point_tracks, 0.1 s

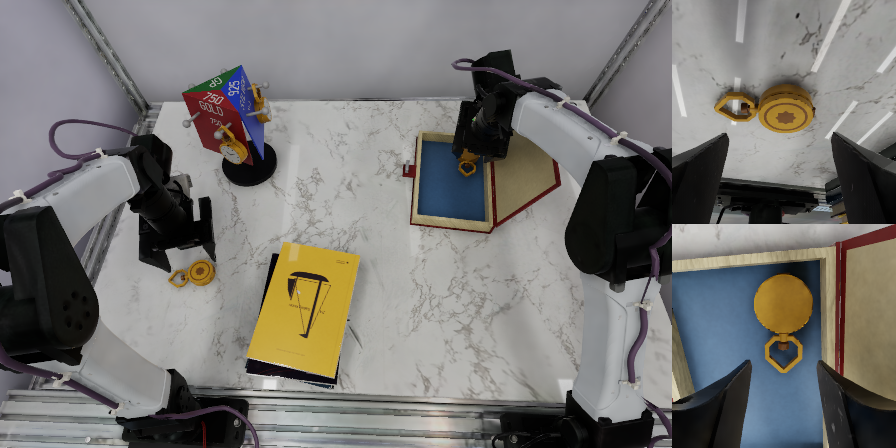R 293 -151 803, 16 -1 99, 97 18 -16, 52. L -281 68 725, 5 48 88, 97 -22 7, 83. Camera 704, -5 -48 -87
0: (485.9, 142.2, 0.684)
1: (455.6, 151.1, 0.808)
2: (490.2, 156.2, 0.797)
10: (162.7, 230.5, 0.620)
11: (217.1, 253.0, 0.728)
12: (164.2, 265.1, 0.721)

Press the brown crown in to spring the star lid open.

0: (485.9, 142.2, 0.684)
1: (455.9, 151.2, 0.808)
2: (489.9, 156.1, 0.797)
10: (163.9, 235.2, 0.619)
11: (218.2, 258.5, 0.727)
12: (164.8, 269.5, 0.721)
